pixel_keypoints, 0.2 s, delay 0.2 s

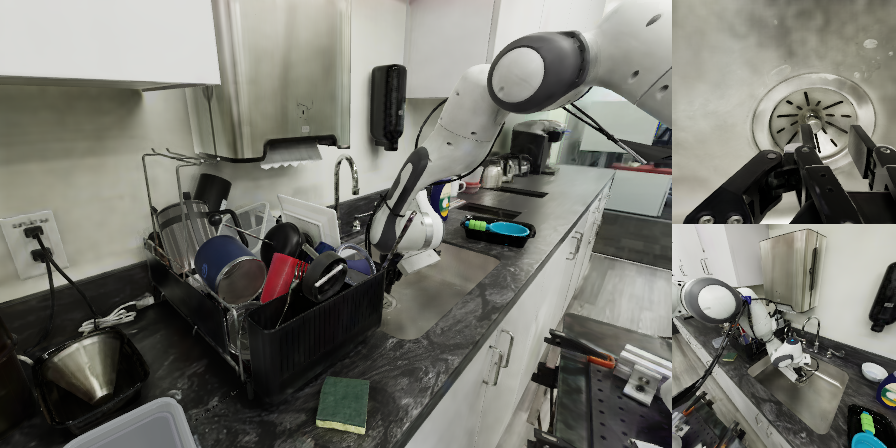R 144 205 981, -13 87 48, -80 20 -57, 32. Camera 428, -1 -94 -34

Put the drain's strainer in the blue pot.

R552555514551597517537606513
